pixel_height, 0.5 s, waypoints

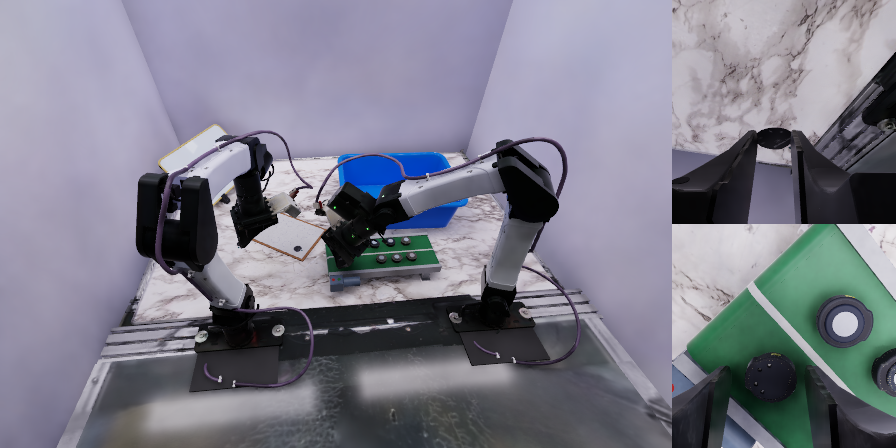R 24 640 558, -45 83 32, 58 0 82, 46. L -227 574 559, -1 100 -1, 43 -1 -90, 22. Camera 710, 0 68 73, 100 0 0

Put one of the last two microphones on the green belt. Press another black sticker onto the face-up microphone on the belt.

R348238136495503509499 L245239136500500500490
